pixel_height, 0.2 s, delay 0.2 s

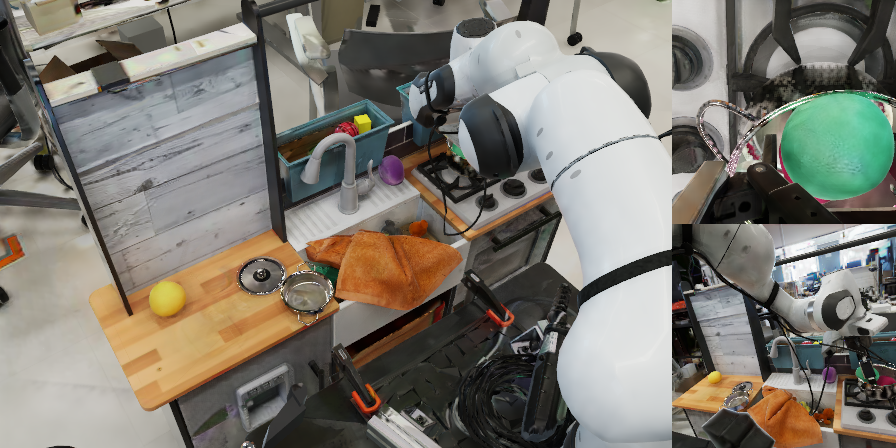R 293 905 1091, 14 97 19, -61 -7 79, 69. Camera 992, 0 72 69, 100 0 0

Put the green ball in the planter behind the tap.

R468149084501497498496
